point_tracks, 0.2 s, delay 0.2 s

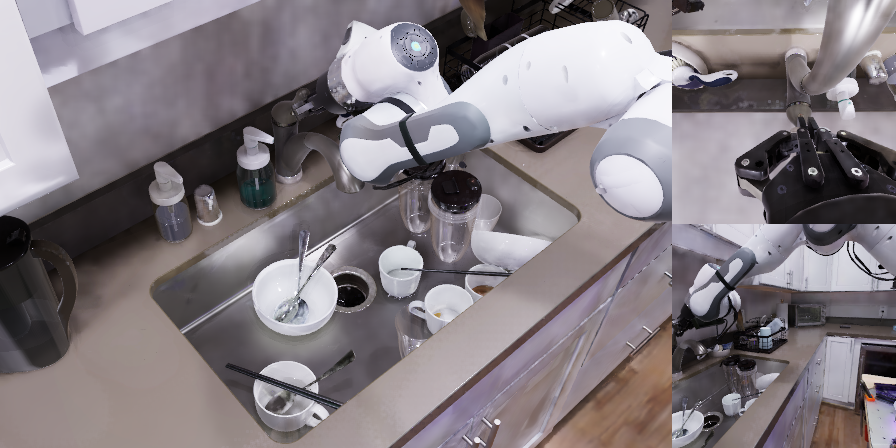R -51 -199 1249, -45 9 89, -77 47 -44, 9. Camera 990, 0 -68 -74
0: (337.5, 90.6, 1.142)
1: (312.7, 105.2, 1.255)
2: (299.7, 111.9, 1.242)

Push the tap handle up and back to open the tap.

0: (325.9, 69.4, 1.148)
1: (301.8, 84.7, 1.261)
2: (288.5, 91.4, 1.249)
